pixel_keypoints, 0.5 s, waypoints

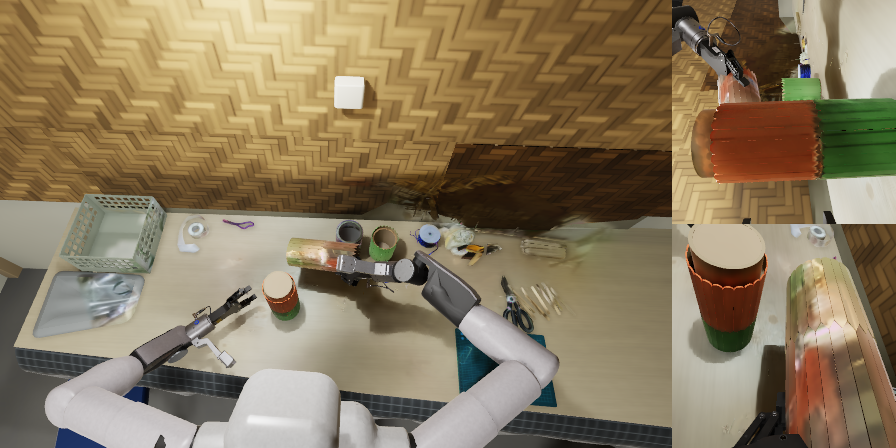R 12 142 1114, -70 8 71, 15 -96 25, 11. L -273 222 1155, 79 -54 31, -2 48 88, 70. Camera 1259, 2 -48 -88

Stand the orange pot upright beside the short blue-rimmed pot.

R520532511498544524496534517 L381639500
